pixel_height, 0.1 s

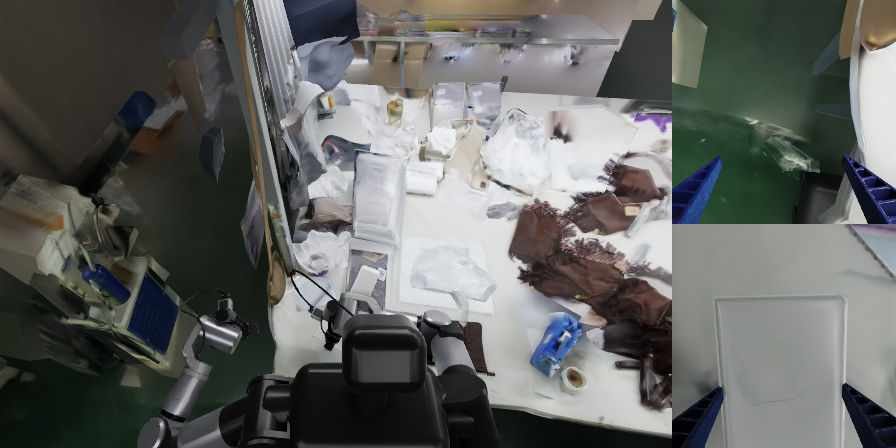R -38 1343 444, -23 96 13, 48 0 88, 95. L -372 1245 413, -7 93 36, 98 0 21, 102. Camera 1356, -2 82 57, 100 3 0

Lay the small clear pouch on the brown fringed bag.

R335333013500500500492 L238333112500500500501
